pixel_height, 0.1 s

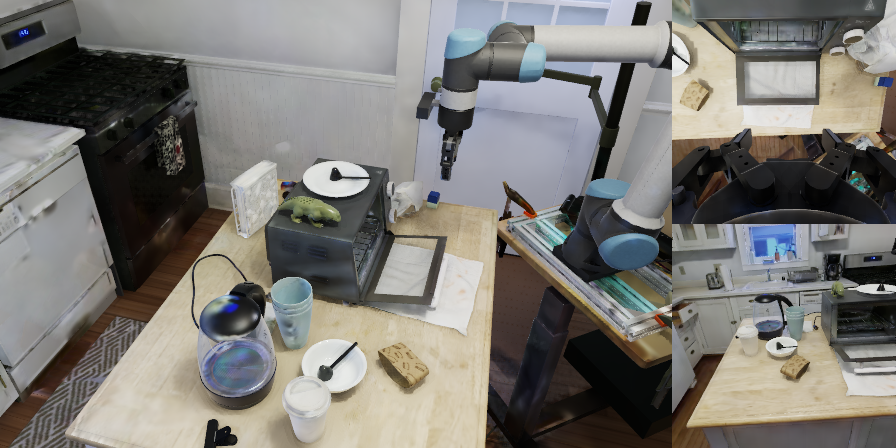R 256 615 1078, 0 100 0, 31 0 95, 85. Camera 951, 0 58 81, 100 0 0

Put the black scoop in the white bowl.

R396160321500499500500
